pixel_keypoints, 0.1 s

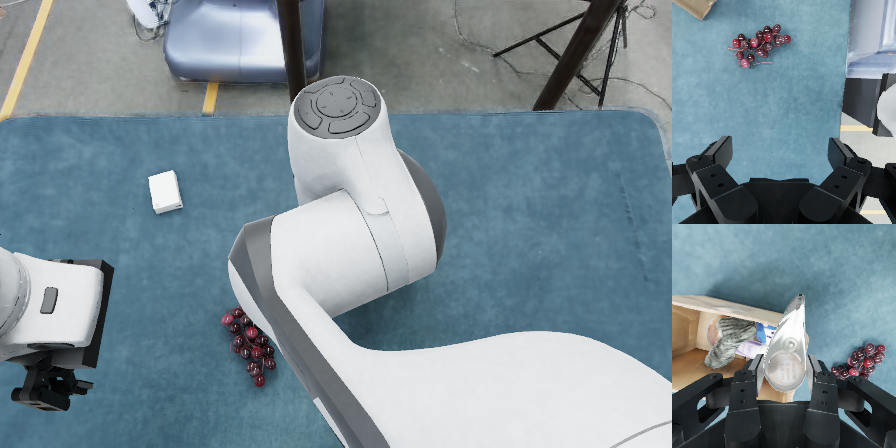R 4 30 686, 1 38 93, -45 83 -33, 37. L -279 136 559, 2 40 92, 1 92 -40, 85. Camera 885, 0 -39 -92

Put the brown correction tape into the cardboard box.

R503425547506478529499494547
